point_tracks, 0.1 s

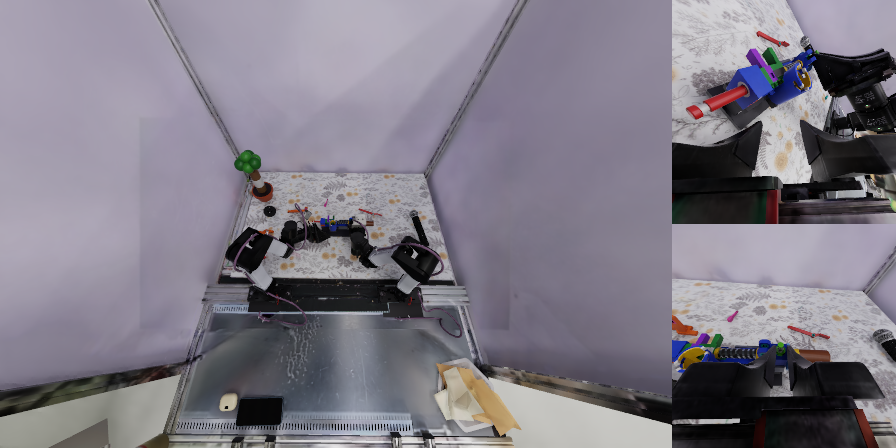R 103 -15 985, 3 -83 55, 100 -1 -7, 20. L -56 52 1005, 85 -29 44, 49 11 -87, 60. Camera 972, 0 -50 -87
0: (357.1, 242.1, 0.919)
1: (352.5, 221.0, 0.987)
2: (360.5, 220.9, 0.984)
10: (303.3, 242.0, 0.952)
11: (328.5, 235.4, 0.970)
12: (321.6, 233.0, 1.040)

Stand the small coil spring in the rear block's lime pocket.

0: (357.0, 239.9, 0.898)
1: (352.5, 218.1, 0.963)
2: (360.7, 218.2, 0.961)
10: (303.3, 242.0, 0.952)
11: (328.5, 235.4, 0.970)
12: (321.7, 233.0, 1.039)
